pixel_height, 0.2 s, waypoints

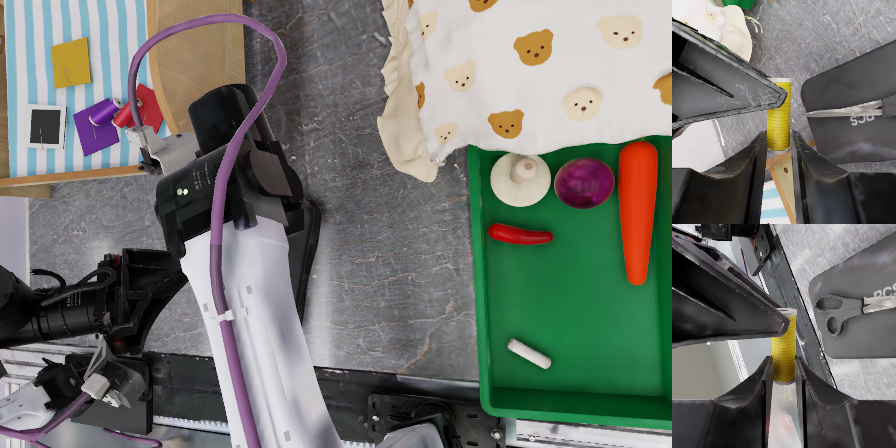R -292 450 -57, -80 53 -30, 33 79 52, 18. L -327 448 -56, 82 56 11, -37 66 -65, 19. Camera 675, -29 96 0, 96 29 0

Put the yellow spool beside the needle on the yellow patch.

R212269226500499501512 L186268230501500499488
